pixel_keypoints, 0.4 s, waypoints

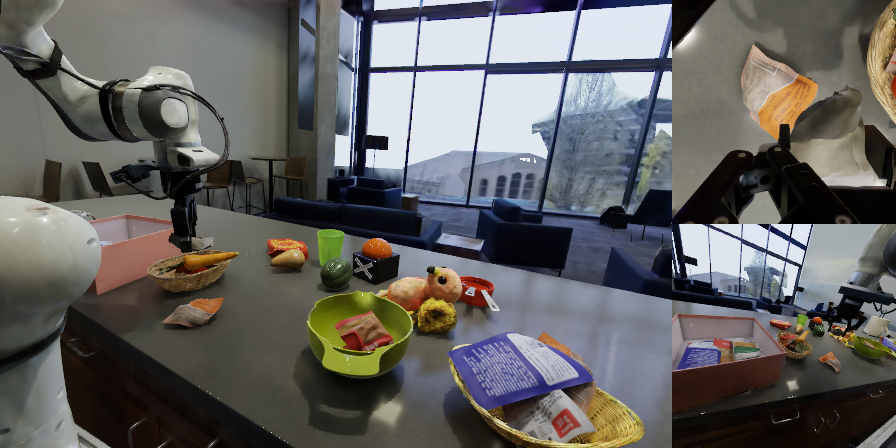R -321 44 711, -2 96 28, -25 -27 93, 57. Camera 382, 4 -97 -23

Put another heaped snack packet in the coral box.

R340437563345521572347506554
